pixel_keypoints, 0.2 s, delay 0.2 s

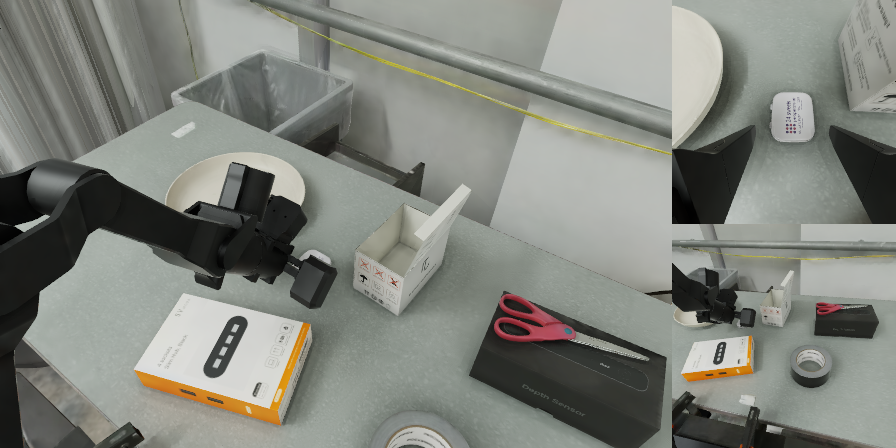R -60 63 712, 40 18 90, 80 41 -43, 69. Camera 581, 0 -72 -70

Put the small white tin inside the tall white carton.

R425556522444548519488585522
